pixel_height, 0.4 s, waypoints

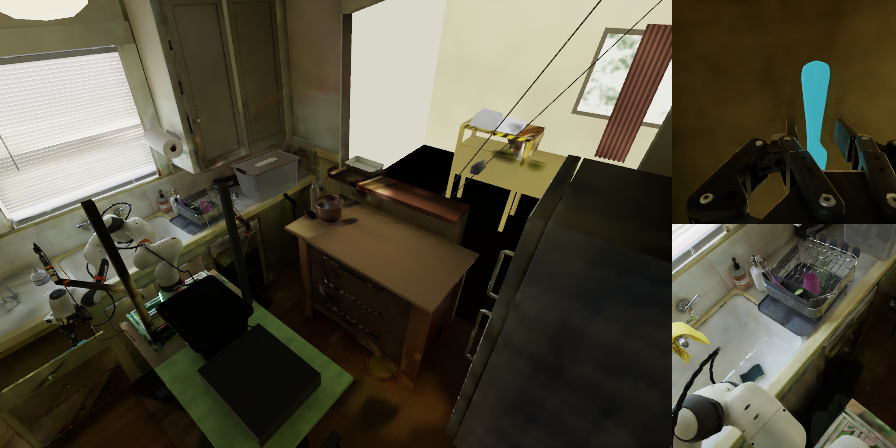R -1431 1588 1151, -13 98 -12, 76 2 -65, 35. Camera 1621, 0 57 82, 100 0 0

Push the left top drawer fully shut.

R073336097466531536500
